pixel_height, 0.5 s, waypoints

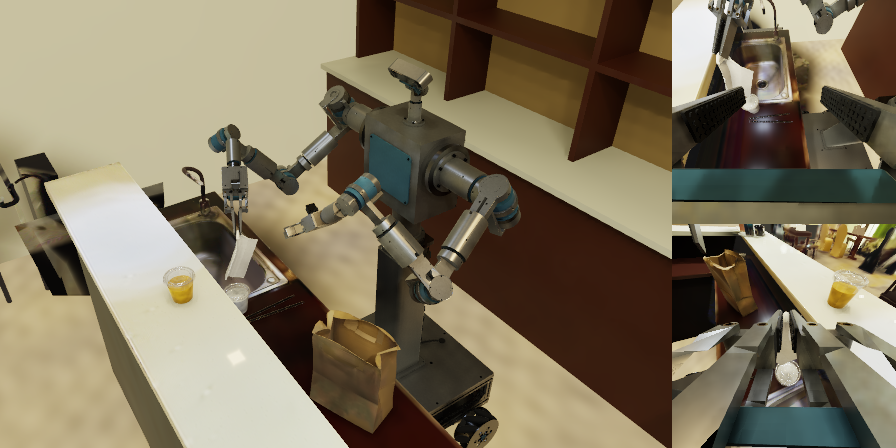R -301 1072 1538, 12 50 -86, -98 -7 -17, 8. L -104 1037 1480, -37 67 64, 87 0 50, 92. Base. Camera 1393, 0 56 83, 100 0 0

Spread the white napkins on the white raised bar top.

R198178411478569497494 L301231356500500500500 B500500500
